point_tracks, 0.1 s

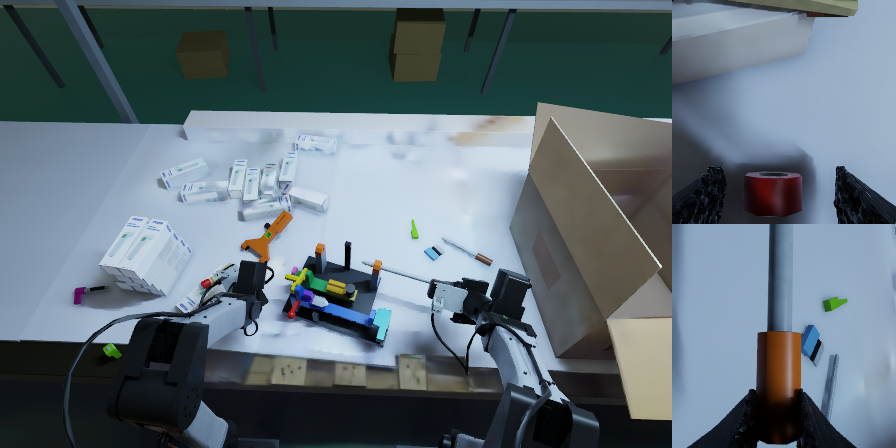R 274 155 839, -27 -20 94, 23 -96 -14, 20. L -252 203 918, -34 12 93, 80 -49 35, 56. Camera 872, -1 -62 -78
0: (481.0, 309.0, 0.726)
1: (446.1, 295.4, 0.842)
2: (450.6, 280.0, 0.836)
10: (245.9, 304.1, 0.806)
11: (254.2, 292.0, 0.932)
12: (228.8, 308.2, 0.905)

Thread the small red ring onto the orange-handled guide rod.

0: (481.1, 309.0, 0.726)
1: (447.2, 291.6, 0.840)
2: (449.4, 283.9, 0.838)
10: (246.6, 307.8, 0.813)
11: (255.0, 296.3, 0.939)
12: (229.1, 312.1, 0.911)
